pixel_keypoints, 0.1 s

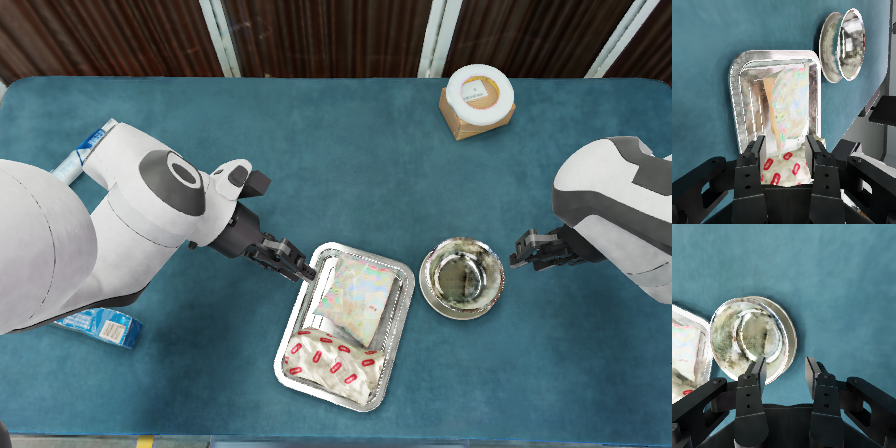R 294 55 746, -33 35 88, 94 12 31, 36. L -59 74 764, 68 52 52, 62 -3 -78, 36. Camera 831, -1 -37 -93

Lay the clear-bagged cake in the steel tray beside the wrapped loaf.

R756514500679551501708557499 L403512503475572501452569505
